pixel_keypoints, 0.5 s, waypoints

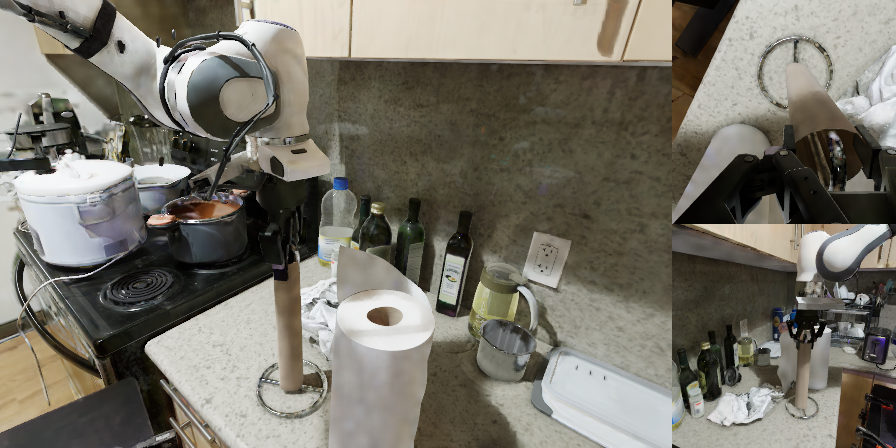R -82 69 586, -2 91 42, 19 -41 89, 47. Camera 576, 2 -91 -41

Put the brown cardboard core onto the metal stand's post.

R447450490439578462459533514
